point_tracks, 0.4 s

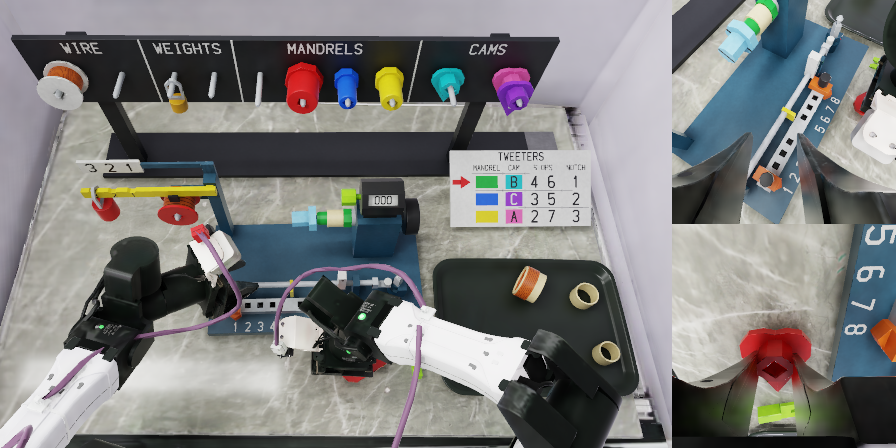R 25 232 915, -27 45 85, -1 -89 46, 30. L -141 77 834, 79 -28 55, 53 76 -37, 42. Camera 951, 3 -46 -89
0: (373.8, 341.3, 0.812)
1: (351.0, 374.3, 0.903)
2: (350.3, 345.0, 0.926)
10: (172.4, 301.1, 0.768)
11: (255.2, 289.5, 0.823)
12: (236.6, 257.8, 0.846)

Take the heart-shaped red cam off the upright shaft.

0: (373.2, 342.1, 0.815)
1: (350.7, 365.1, 0.914)
2: (350.5, 353.4, 0.923)
10: (172.4, 301.1, 0.768)
11: (255.3, 289.5, 0.822)
12: (236.5, 257.7, 0.845)
